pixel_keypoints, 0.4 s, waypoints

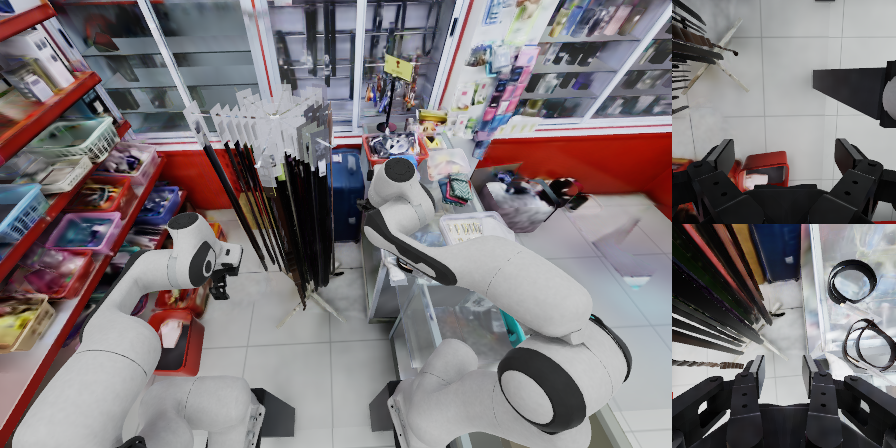R 128 -46 920, -5 24 97, 100 7 3, 34. L -356 202 884, 3 64 76, 4 76 -64, 85. Camera 1125, -1 -62 -78

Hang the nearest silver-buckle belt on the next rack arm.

R552466534541485530553490522
